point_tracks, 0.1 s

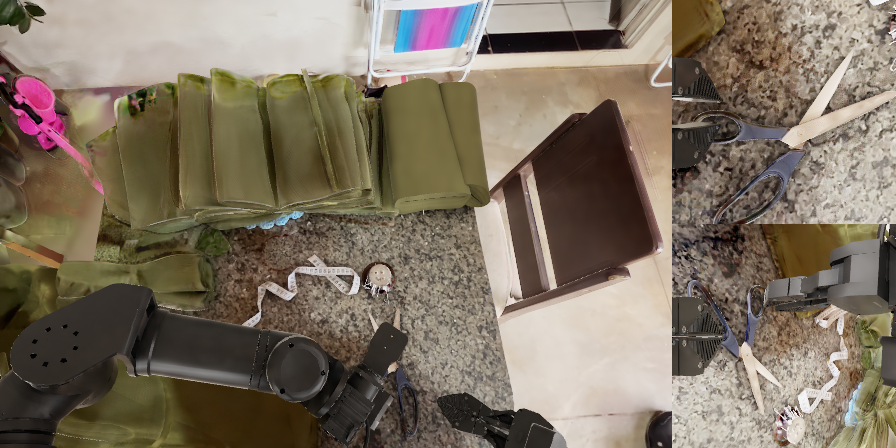R 193 313 705, -66 -7 75, 46 -82 34, 0. L 39 322 761, -1 38 93, 81 54 -22, 20. Camera 868, 0 -37 -93
0: (515.9, 436.6, 0.616)
1: (445.0, 410.7, 0.702)
2: (449.3, 399.5, 0.709)
10: (360.7, 397.0, 0.650)
11: (365.7, 403.0, 0.757)
12: (348.0, 389.3, 0.765)

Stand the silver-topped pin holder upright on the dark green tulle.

0: (523.0, 437.2, 0.611)
1: (450.7, 410.7, 0.697)
2: (455.0, 399.5, 0.704)
10: (361.8, 396.0, 0.640)
11: (367.2, 401.8, 0.747)
12: (349.1, 387.9, 0.756)
